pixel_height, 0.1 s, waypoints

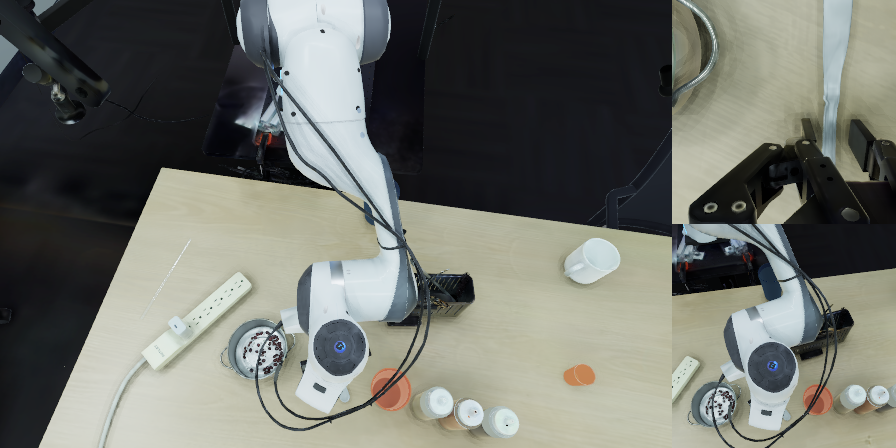R -2 880 137, -3 99 10, 96 0 27, 32. Camera 893, 0 89 46, 100 0 0

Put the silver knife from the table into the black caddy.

R334360013500499501468
